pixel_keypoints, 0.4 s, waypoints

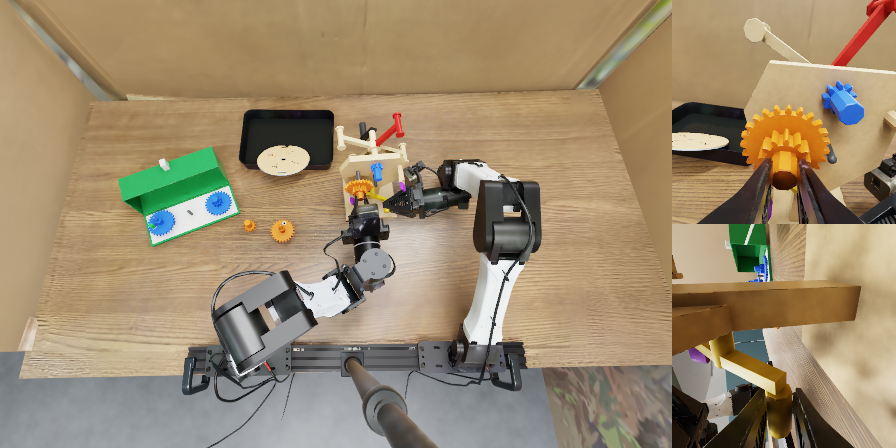R 133 -47 893, -97 15 20, 24 30 92, 15. L 56 -51 772, -10 -93 34, 99 -12 -5, 16. Camera 893, -1 -33 -94

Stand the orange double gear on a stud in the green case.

R598462500550471508552476492 L506552460503475476493477473
